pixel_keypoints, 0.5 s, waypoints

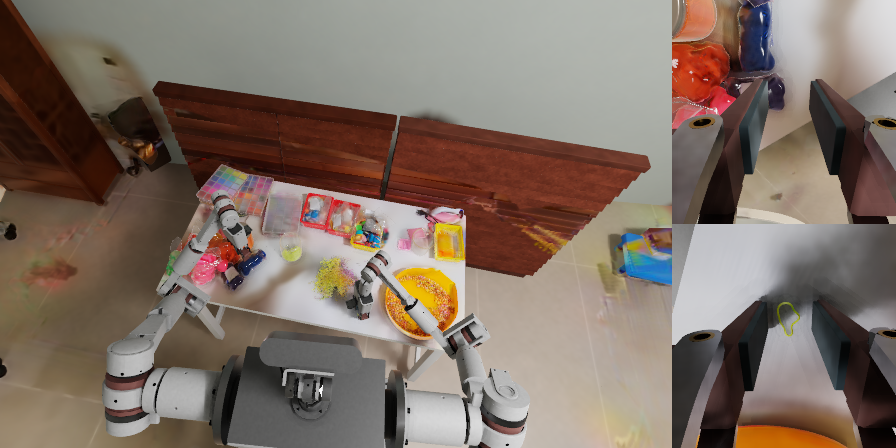R 85 317 1367, -3 54 84, -28 -81 51, 29. L -315 101 1276, -2 54 84, 70 61 -38, 27. Camera 1333, 3 -54 -84

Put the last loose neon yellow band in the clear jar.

R526613501524636506522628495 L400518500412552499402537501
